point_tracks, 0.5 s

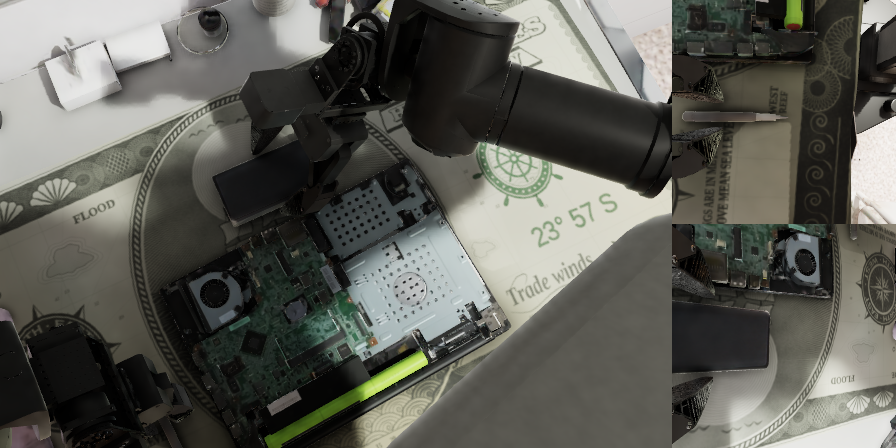R -82 -51 893, -51 45 73, -44 -87 23, 78. L -194 224 825, 9 39 92, -87 47 -12, 25. Camera 870, 0 -25 -97
0: (317.3, 128.9, 0.805)
1: (285.7, 217.0, 0.881)
2: (252.4, 148.2, 0.904)
10: (127.5, 404.7, 0.715)
11: (146.5, 431.8, 0.822)
12: (182.1, 411.9, 0.827)

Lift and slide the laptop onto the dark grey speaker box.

0: (357.9, 112.8, 0.762)
1: (325.1, 203.8, 0.845)
2: (276.4, 135.8, 0.852)
10: (113.6, 400.2, 0.681)
11: (137.5, 426.8, 0.790)
12: (175.1, 405.6, 0.794)
